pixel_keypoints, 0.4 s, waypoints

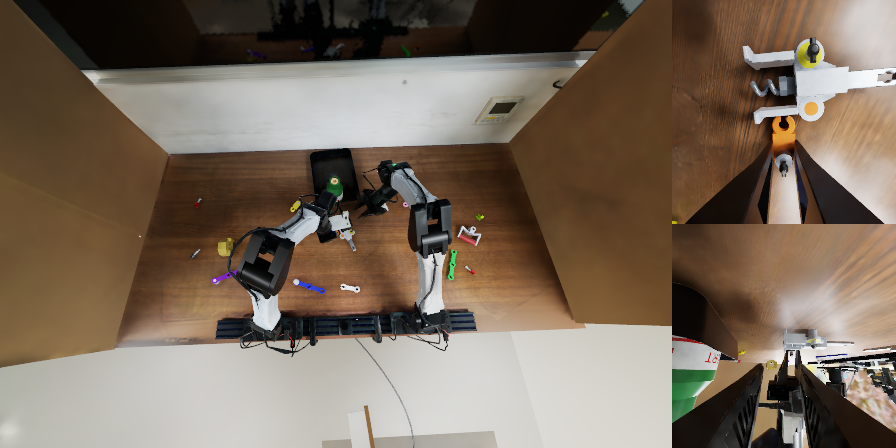R 87 -44 919, -64 52 57, 40 85 -34, 37. L -23 38 940, 22 28 93, 32 88 -34, 21. Camera 910, -1 -37 -93

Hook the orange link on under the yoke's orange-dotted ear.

R542459493516472508526501494 L485500499494516504492509496
